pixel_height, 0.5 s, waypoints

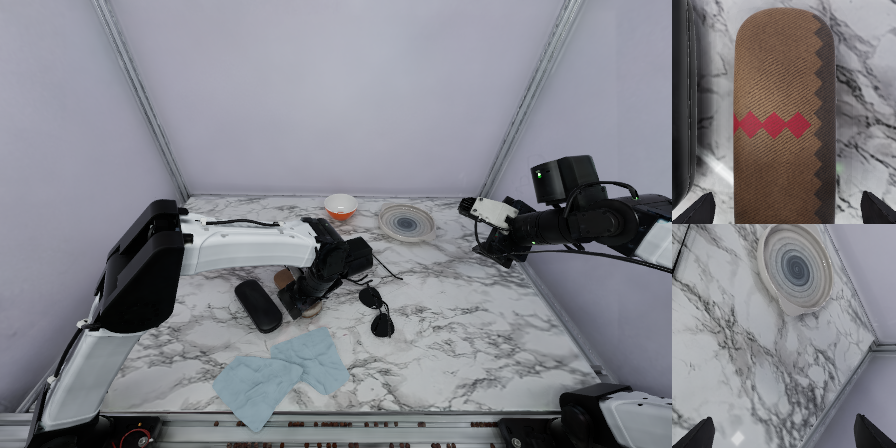R 332 371 414, -14 72 68, 52 -53 67, 83. L -65 531 362, -26 91 31, 74 -1 67, 89. Camera 571, 1 64 77, 100 -1 0

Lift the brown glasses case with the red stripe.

R486234201500500500499 L305297037500501502499
